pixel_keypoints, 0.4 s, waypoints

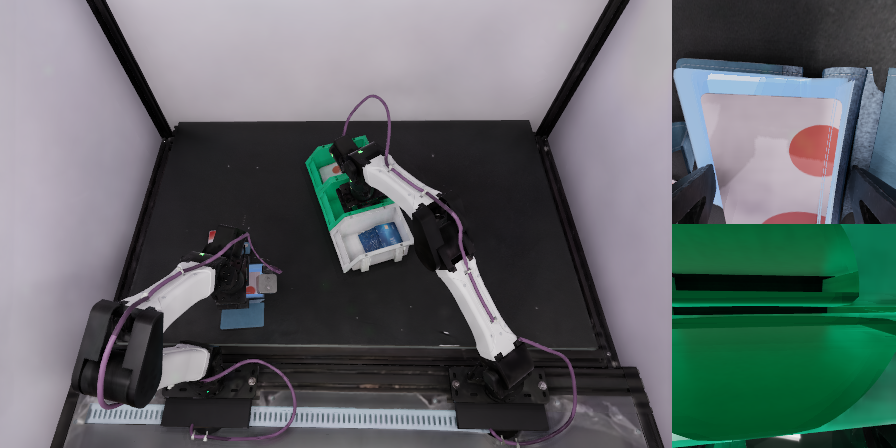R 74 -61 1136, 8 28 96, 94 -35 2, 71. L -231 148 1016, 1 26 97, 5 96 -26, 68. Camera 970, -2 -51 -86

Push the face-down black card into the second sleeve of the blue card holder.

R526442500510476500544457500 L392586496404626495405566498
